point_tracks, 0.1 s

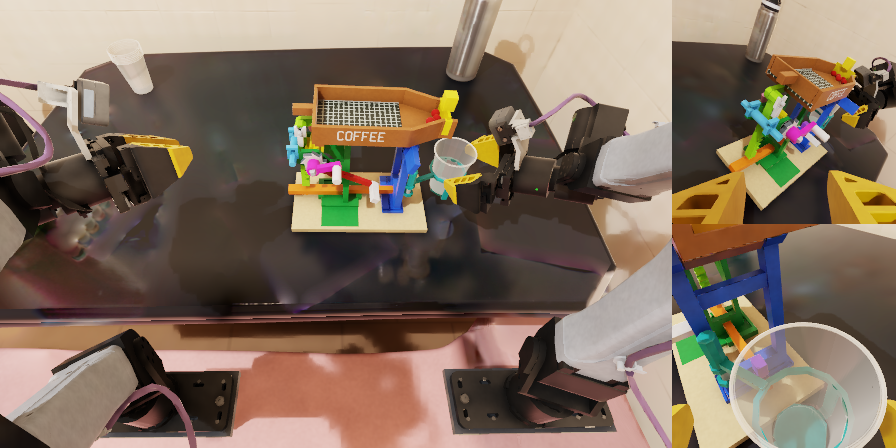R 210 -96 600, -81 -23 54, 54 -66 52, 92. L -198 -91 445, 77 -42 47, 62 34 -71, 37. Camera 547, 0 -57 -82
0: (542.7, 177.5, 0.535)
1: (449.5, 186.5, 0.571)
2: (473.4, 147.5, 0.629)
10: (65.8, 186.8, 0.389)
11: (182.7, 155.1, 0.425)
12: (168.8, 146.0, 0.465)

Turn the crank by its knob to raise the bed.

0: (562.5, 173.7, 0.513)
1: (464.1, 183.5, 0.549)
2: (487.5, 141.6, 0.605)
10: (75.5, 187.0, 0.394)
11: (190.7, 157.4, 0.434)
12: (173.6, 143.1, 0.469)
